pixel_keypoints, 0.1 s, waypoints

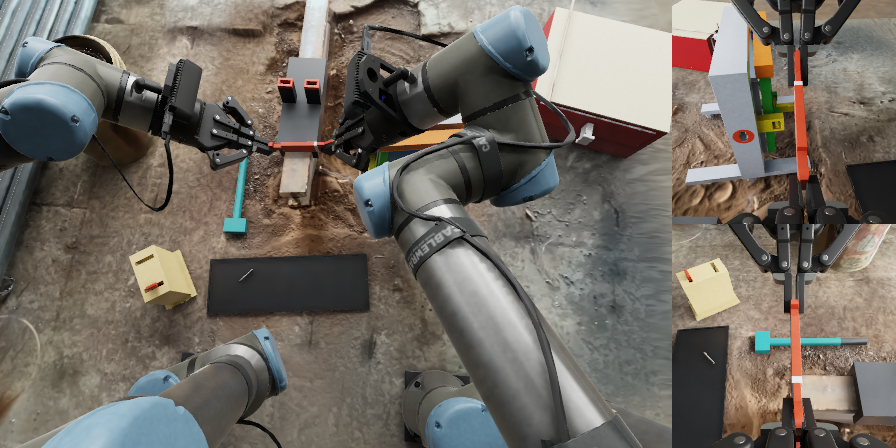R -10 -129 584, -65 16 74, 8 -96 27, 6. L -122 -133 603, 83 22 51, -8 96 -28, 6. Camera 831, -4 -27 -96

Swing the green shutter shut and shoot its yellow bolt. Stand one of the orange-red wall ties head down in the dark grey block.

R548345499494393501495377498 L358350500428403495432369504
